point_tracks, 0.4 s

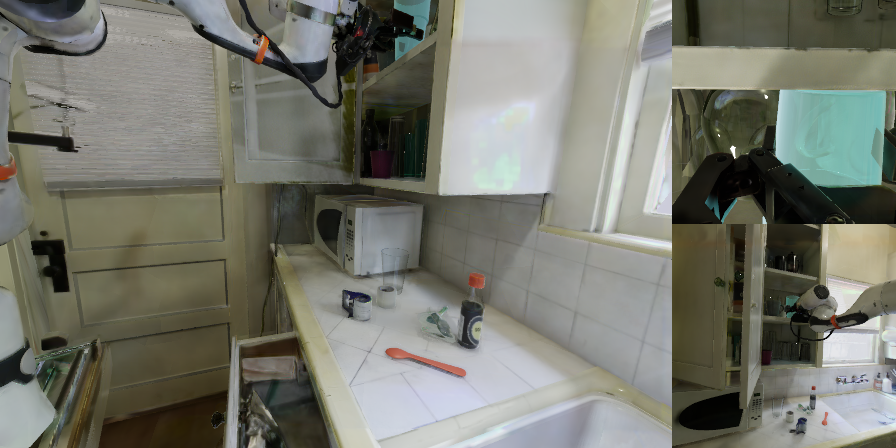R 190 -454 679, 94 7 33, -31 -19 93, 71. Camera 386, 1 -98 -19
0: (368.5, 27.5, 0.640)
1: (423.0, 33.9, 0.637)
2: (402.3, 49.7, 0.721)

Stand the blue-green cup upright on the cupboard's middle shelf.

0: (370.1, 29.9, 0.647)
1: (418.8, 40.2, 0.663)
2: (407.3, 48.6, 0.710)
